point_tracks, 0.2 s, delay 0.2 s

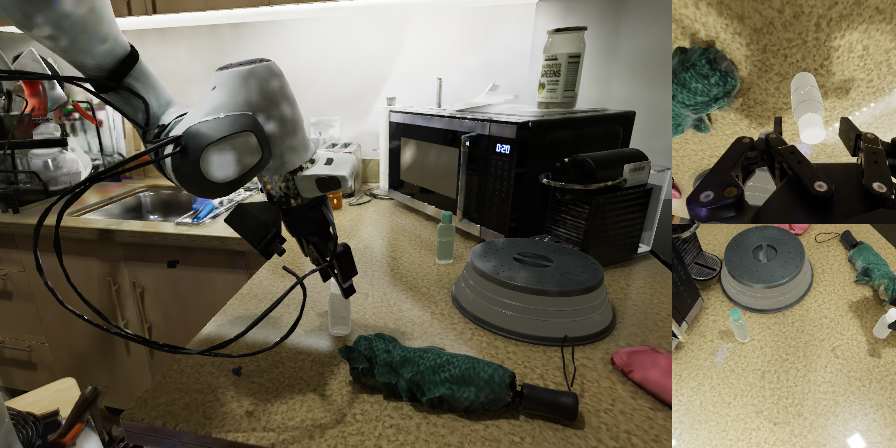R 2 93 643, 32 81 48, -52 -27 81, 60. Camera 392, -3 -94 -33
0: (310.4, 220.6, 0.585)
1: (351.6, 293.6, 0.611)
2: (324.7, 273.9, 0.675)

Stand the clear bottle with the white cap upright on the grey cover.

0: (311.6, 220.4, 0.586)
1: (352.6, 293.4, 0.612)
2: (325.5, 273.6, 0.677)
